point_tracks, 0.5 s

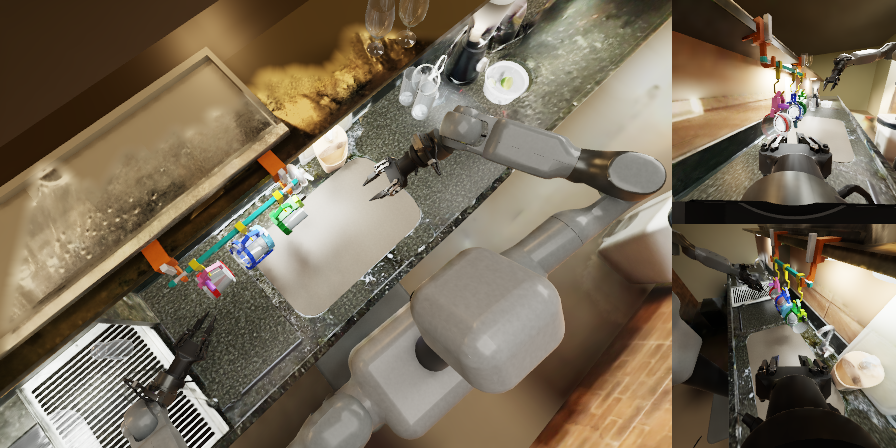R 94 -92 1078, -65 45 61, -37 -89 26, 49. L -349 256 1063, 41 -81 42, 91 39 -12, 23. Camera 1272, 0 -29 -96
0: (401.3, 168.6, 1.005)
1: (374.0, 202.1, 1.069)
2: (364.4, 181.0, 1.087)
10: (186.0, 357.2, 1.012)
11: (217.5, 319.3, 1.060)
12: (204.0, 312.7, 1.065)

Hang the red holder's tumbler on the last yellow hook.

0: (401.3, 168.5, 1.005)
1: (374.0, 202.2, 1.069)
2: (364.3, 180.9, 1.087)
10: (185.6, 357.8, 1.012)
11: (217.2, 319.9, 1.059)
12: (203.6, 313.2, 1.065)
